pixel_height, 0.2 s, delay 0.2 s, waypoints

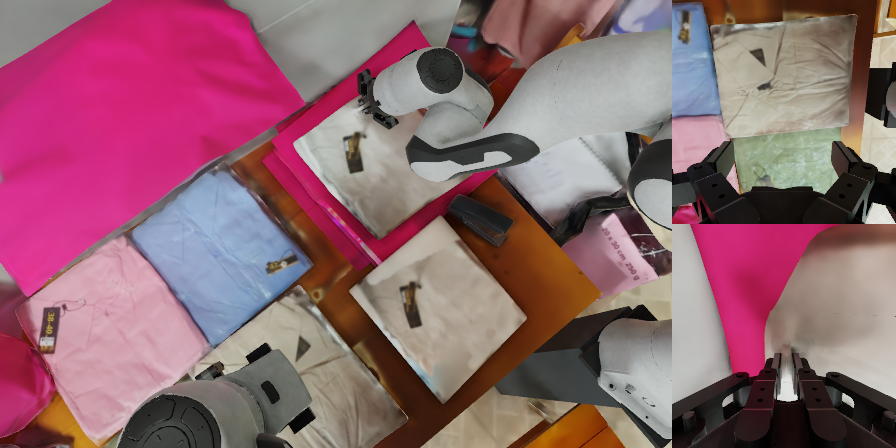R 65 901 555, -28 89 37, 52 46 -72, 10. L -111 660 -51, -1 100 -1, 58 0 -81, 85. Camera 968, 0 95 30, 100 0 0

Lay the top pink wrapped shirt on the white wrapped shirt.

R366102072500499499516
